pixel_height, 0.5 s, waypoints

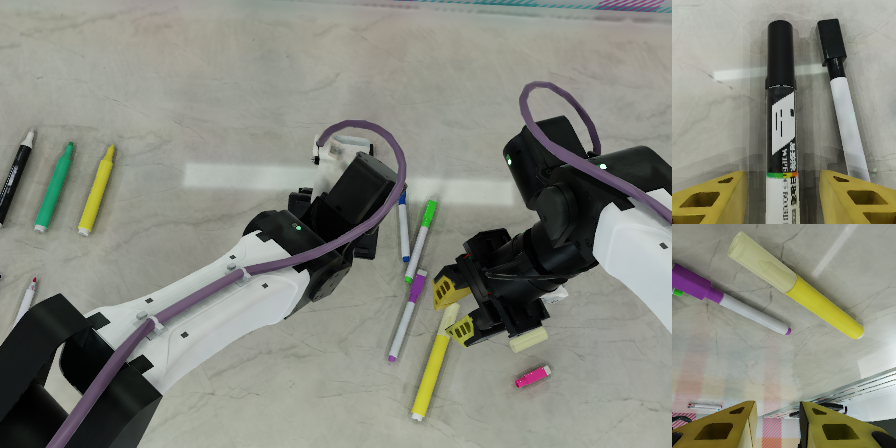R 120 659 146, -51 83 -22, 39 -1 -92, 21. L 5 740 298, 8 80 59, 99 0 -13, 36. Camera 755, 0 94 35, 100 0 0

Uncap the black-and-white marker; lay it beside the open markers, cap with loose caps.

R451316095500500500499 L337209013500500500464
